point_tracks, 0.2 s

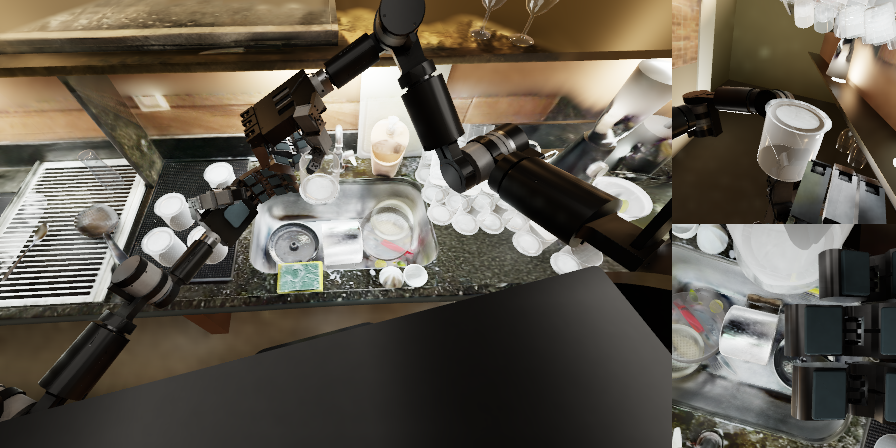R -65 -114 622, 43 50 75, 85 6 -53, 0, tips -113 -75 122, -90 -85 106, -54 -87 104, -34 -107 98. L -172 -75 653, 77 -1 -64, 63 -19 75, 114, tips -110 44 143, -161 175 130, -135 196 128, -107 212 121. Base. Head -14 57. Camera 769, 0 -54 -84
0: (272.3, 129.0, 0.532)
1: (302.2, 171.1, 0.627)
2: (309.6, 170.7, 0.617)
3: (-0.113, -0.075, 0.122)
4: (-0.090, -0.085, 0.106)
5: (-0.054, -0.087, 0.104)
6: (-0.034, -0.107, 0.098)
10: (231.0, 194.6, 0.730)
11: (282.5, 188.0, 0.703)
12: (232.7, 194.1, 0.603)
13: (-0.110, 0.044, 0.143)
14: (-0.161, 0.175, 0.130)
15: (-0.135, 0.196, 0.128)
16: (-0.107, 0.212, 0.121)
base: (0.000, 0.000, 0.000)
head: (-0.249, 1.000)

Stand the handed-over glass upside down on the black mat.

0: (272.2, 128.9, 0.532)
1: (302.1, 171.0, 0.627)
2: (309.5, 170.6, 0.617)
3: (-0.112, -0.076, 0.121)
4: (-0.090, -0.086, 0.106)
10: (239.8, 199.0, 0.740)
11: (288.6, 189.9, 0.701)
12: (236.6, 195.7, 0.608)
14: (-0.161, 0.174, 0.130)
head: (-0.247, 0.998)
